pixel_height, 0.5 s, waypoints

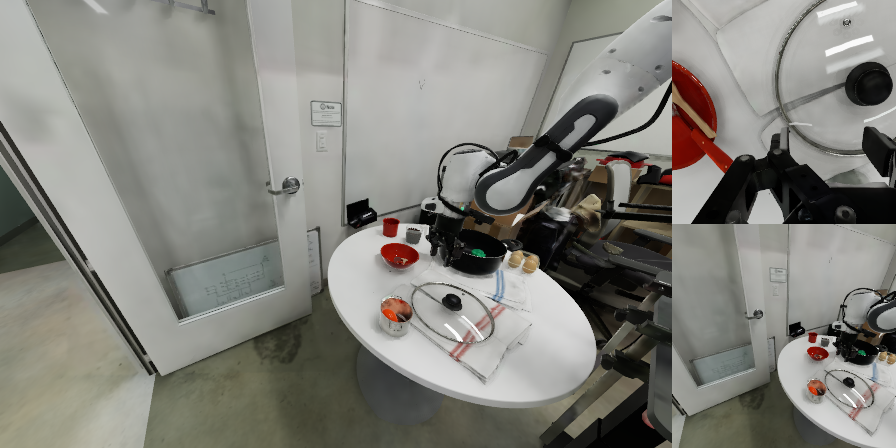R 343 418 576, 0 100 -2, 24 -2 -97, 59. Camera 577, 0 45 89, 100 -1 0

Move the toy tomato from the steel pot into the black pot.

R407282153502499501499
